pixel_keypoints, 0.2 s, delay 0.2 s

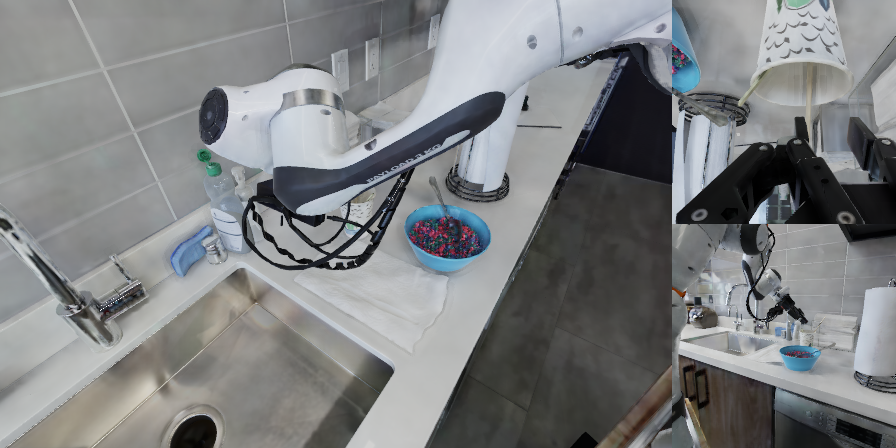R 16 -100 686, 48 9 87, -80 -34 49, 36. Camera 700, -5 -76 -64

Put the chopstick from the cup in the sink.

R475404497516429498498420494
